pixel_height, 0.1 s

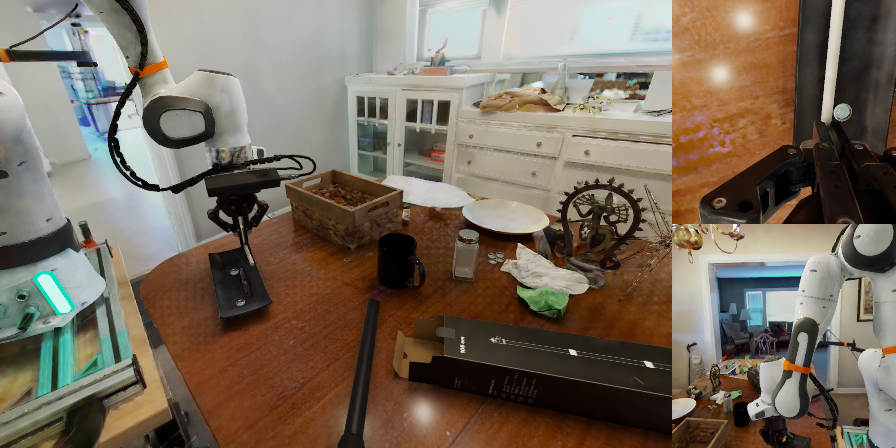R -229 360 646, -3 100 -3, -91 -4 -40, 6. Camera 454, -3 46 89, 100 6 0

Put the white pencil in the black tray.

R228254078503499499494
